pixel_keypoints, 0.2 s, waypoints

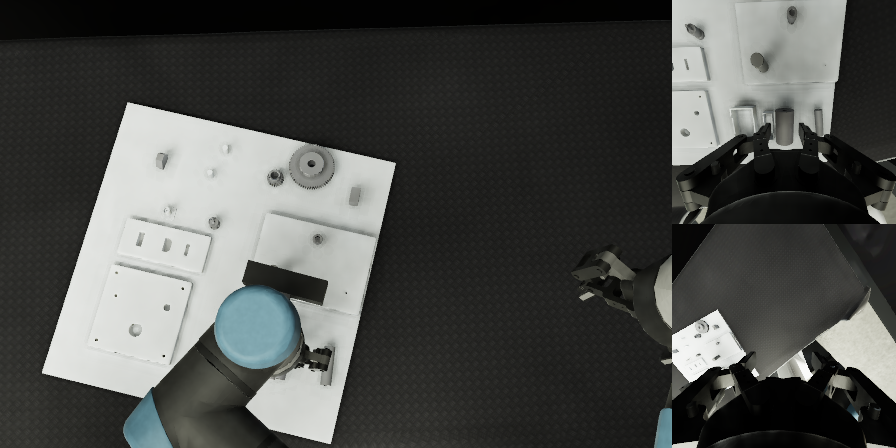R 274 91 782, -2 24 97, 77 62 -14, 85. L -73 160 1042, 0 24 97, 97 25 -6, 44. Camera 1099, 0 -24 -97

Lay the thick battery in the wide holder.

R844615500 L435678504465701504420682504
